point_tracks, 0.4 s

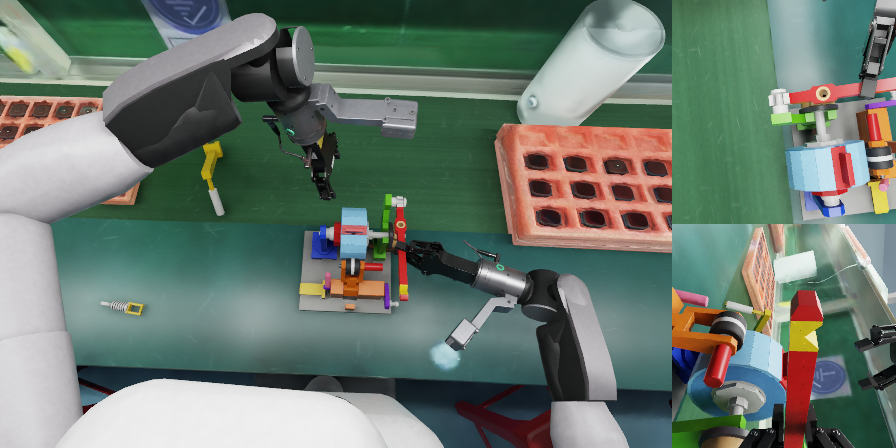R 123 47 670, -92 -32 22, 0 -56 -83, 14. L -6 -90 628, 24 33 91, -13 94 -30, 70. Camera 841, 0 -33 -94
0: (464.5, 271.1, 0.645)
1: (399.8, 253.2, 0.684)
2: (402.6, 244.2, 0.656)
10: (312.8, 135.7, 0.518)
11: (329.2, 196.7, 0.614)
12: (336.1, 150.9, 0.642)

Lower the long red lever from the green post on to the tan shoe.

0: (462.6, 273.5, 0.651)
1: (399.3, 253.3, 0.684)
2: (400.9, 248.4, 0.667)
10: (312.8, 135.9, 0.518)
11: (329.2, 196.8, 0.614)
12: (336.2, 151.1, 0.642)
